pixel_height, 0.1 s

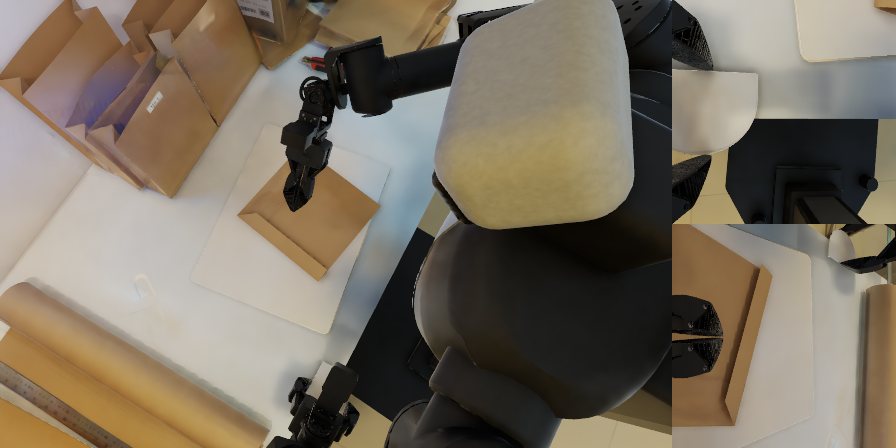R -92 874 296, -27 71 -65, -92 0 38, 0. L -14 941 -91, 15 95 27, 87 0 -49, 82. Camera 949, 0 96 28, 100 0 0

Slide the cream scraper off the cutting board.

R294207075500500500500 L329392008500500500487
